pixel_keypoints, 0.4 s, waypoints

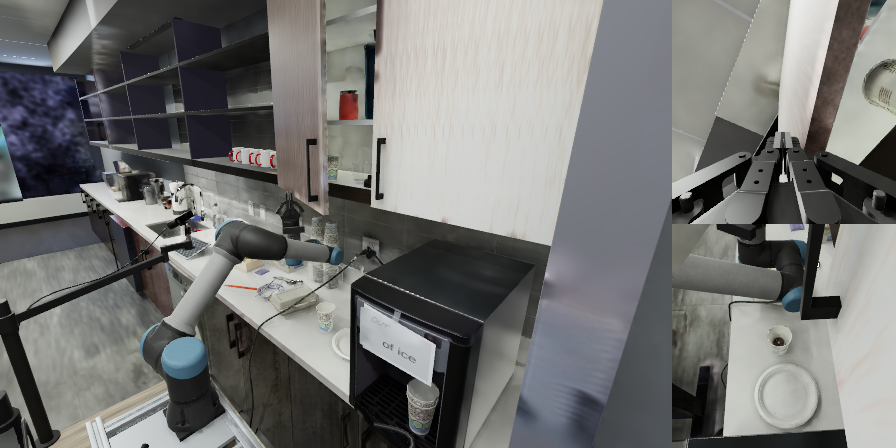R -204 -121 1366, -6 -99 -10, 96 -8 27, 1. Camera 890, 0 -96 -29

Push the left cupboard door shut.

R461498500459457507462457504
